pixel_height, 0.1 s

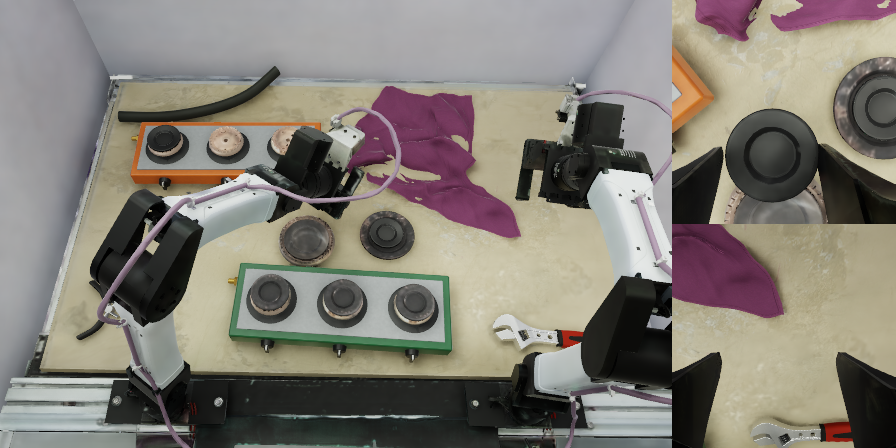R 389 799 510, 8 84 54, 99 0 -16, 87. L 5 868 561, 45 68 58, 79 0 -61, 68. Camera 962, 1 87 49, 100 -1 0

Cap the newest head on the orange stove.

R546195163500500500501 L345170111500499499488
